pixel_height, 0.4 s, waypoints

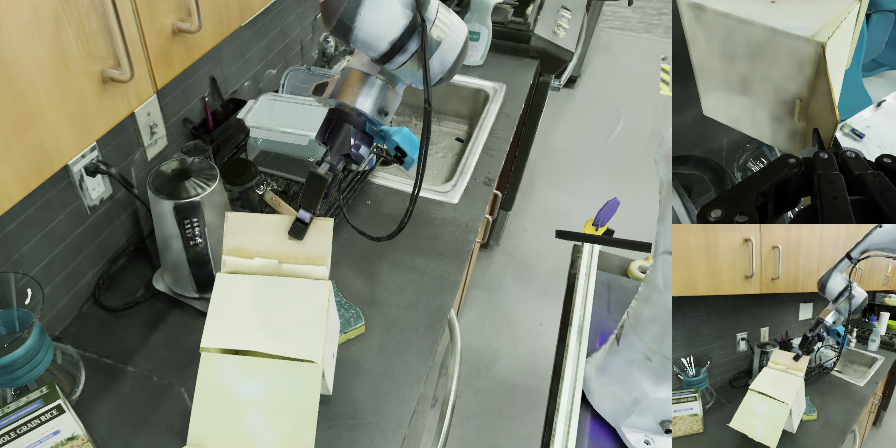R -49 519 530, -45 65 -62, -8 -72 -69, 3. Camera 801, 0 69 72, 100 0 0

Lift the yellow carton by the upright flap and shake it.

R299252216470498502497
